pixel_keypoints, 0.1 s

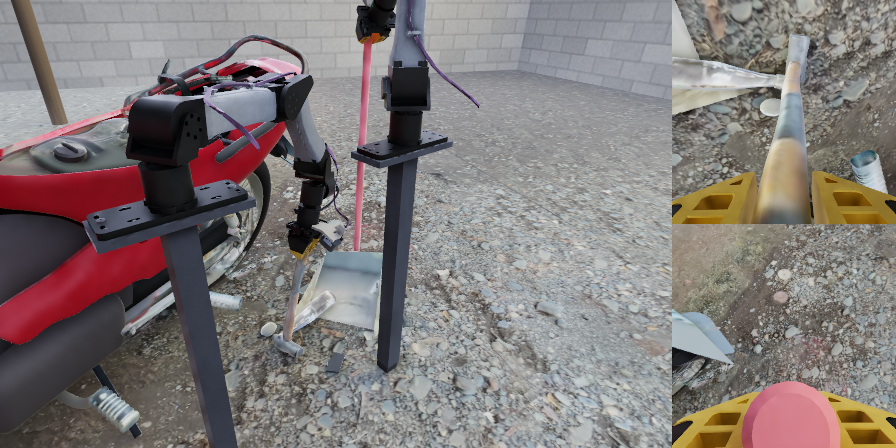R 89 -516 1126, -24 26 94, 95 -14 28, 23. L -86 77 1053, -16 93 33, -44 24 -87, 23. Camera 853, 0 -88 -47

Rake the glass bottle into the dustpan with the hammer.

R547176500529225503535224497 L477468506472533524476529504
